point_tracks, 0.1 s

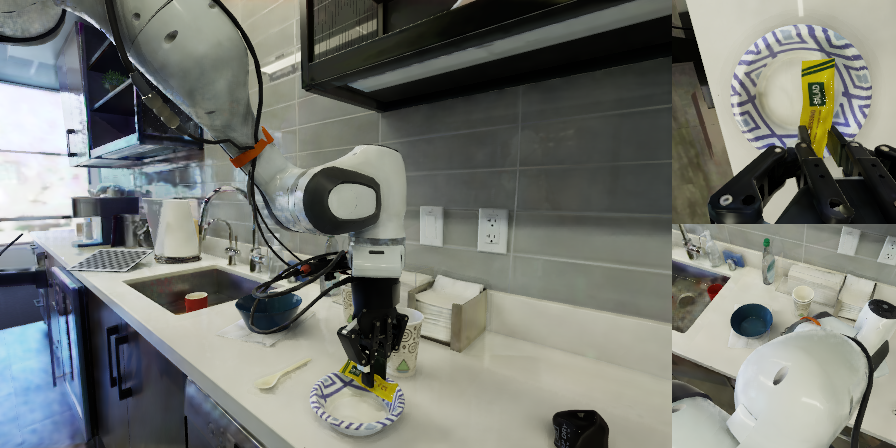R 58 235 511, -2 100 6, 77 -3 63, 19. Camera 359, 0 -100 -10
0: (375.3, 298.7, 0.503)
1: (364.6, 378.6, 0.498)
2: (382.1, 370.6, 0.523)

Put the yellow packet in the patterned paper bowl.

0: (360.2, 304.4, 0.506)
1: (355.4, 380.8, 0.510)
2: (364.5, 376.1, 0.523)
